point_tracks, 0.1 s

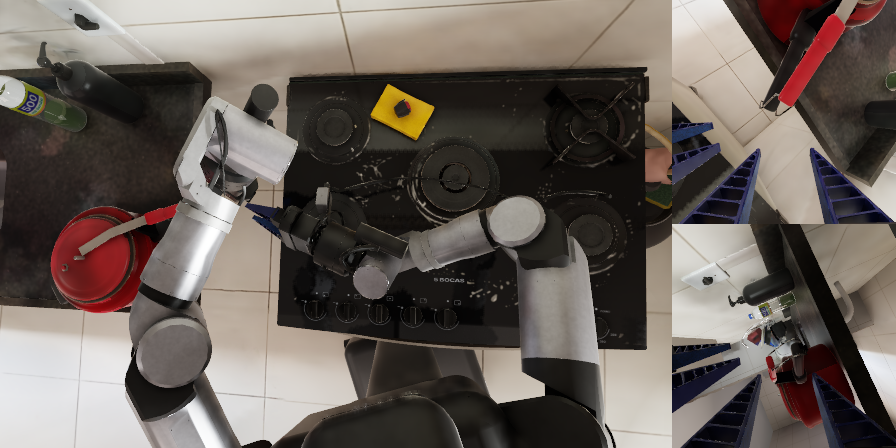R -168 -24 827, -86 -44 27, 7 42 91, 53. L -225 -80 770, -41 13 90, -77 -58 -26, 52. Camera 896, -15 -7 -99
0: (303.0, 238.5, 0.795)
1: (249.4, 204.0, 0.794)
2: (258.3, 219.8, 0.860)
10: (228.7, 165.8, 0.661)
11: (201.9, 170.6, 0.760)
12: (233.6, 193.5, 0.779)

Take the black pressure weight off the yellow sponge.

0: (309.5, 232.9, 0.791)
1: (254.9, 200.3, 0.793)
2: (264.0, 216.7, 0.857)
10: (228.9, 165.6, 0.661)
11: (202.1, 170.3, 0.760)
12: (233.9, 193.3, 0.779)
